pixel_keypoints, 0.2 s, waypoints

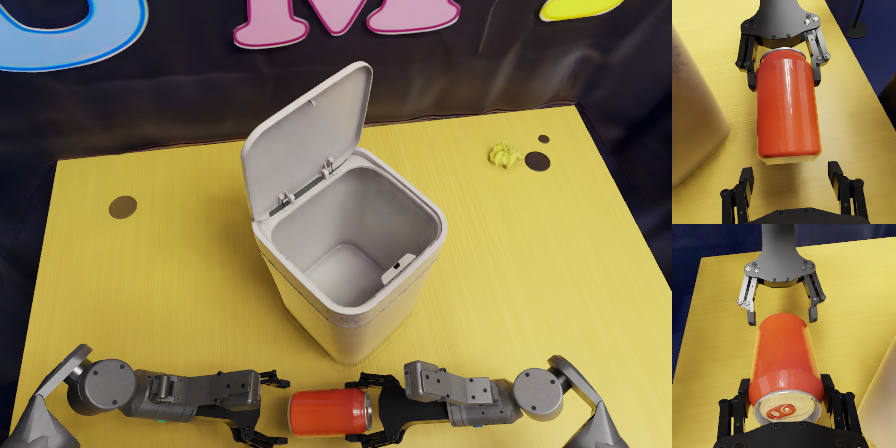R 26 273 728, -93 19 32, 0 -86 51, 64. L -81 276 736, 79 31 53, 0 86 -51, 72. Camera 891, 0 -51 -86

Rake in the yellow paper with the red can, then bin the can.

R607769497526821500525738495 L359763488435831487439728491
